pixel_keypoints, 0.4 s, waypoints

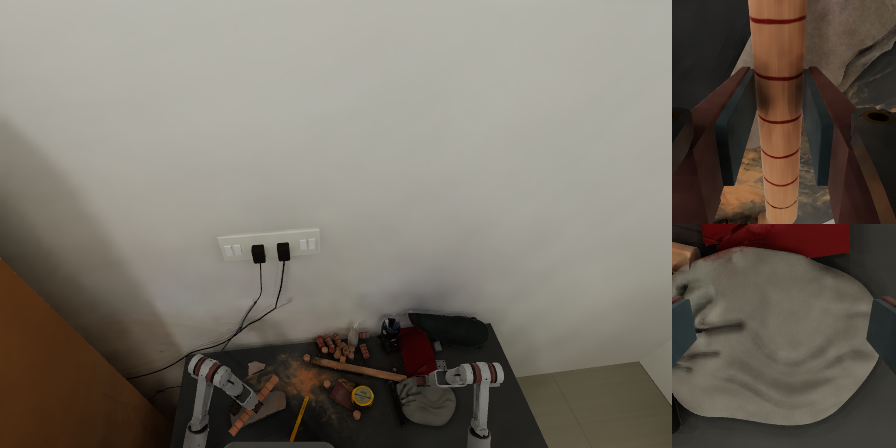R 317 514 1159, -1 46 89, 100 -1 2, 78. L -254 557 1106, 6 61 79, -82 -42 38, 22. Camera 1275, 2 -70 -72

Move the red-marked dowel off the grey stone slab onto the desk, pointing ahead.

R607732500582736500612735500 L367742542375753535384755547
